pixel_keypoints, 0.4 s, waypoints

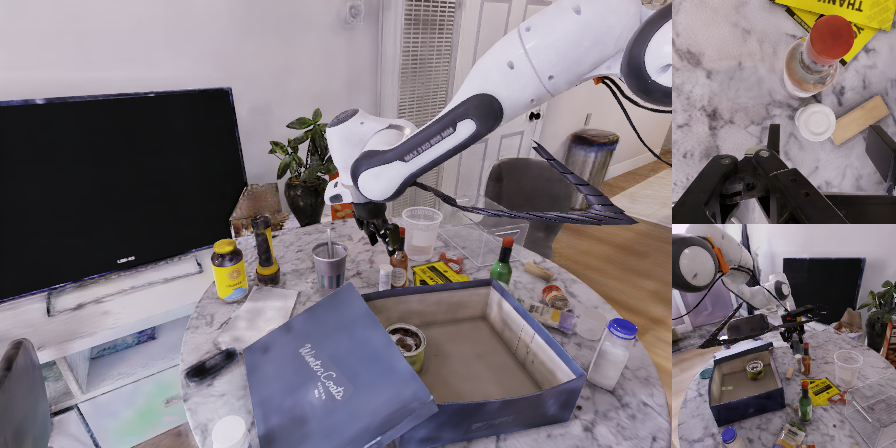R 116 57 860, 31 75 59, 57 35 -75, 62. Camera 583, -2 -90 -44

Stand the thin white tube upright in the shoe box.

R539523545539562540560584542
